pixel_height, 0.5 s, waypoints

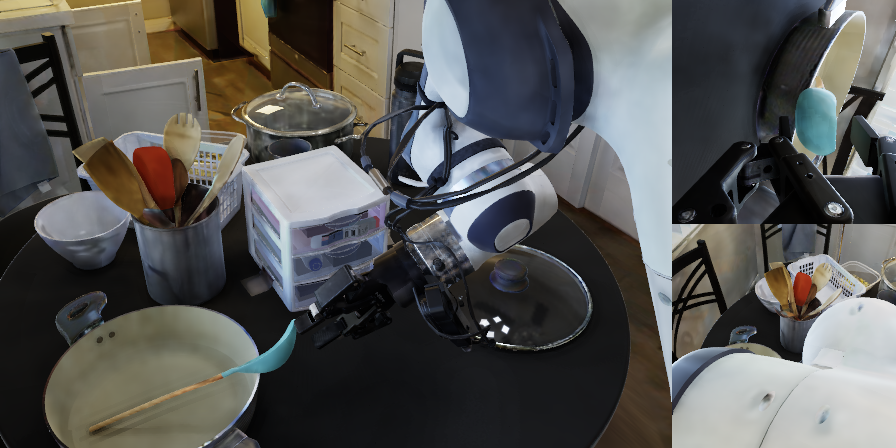R -31 585 612, -84 49 -24, -39 -84 -37, 51. Camera 702, 0 56 83, 100 0 0

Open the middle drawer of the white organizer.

R358295128479562517483
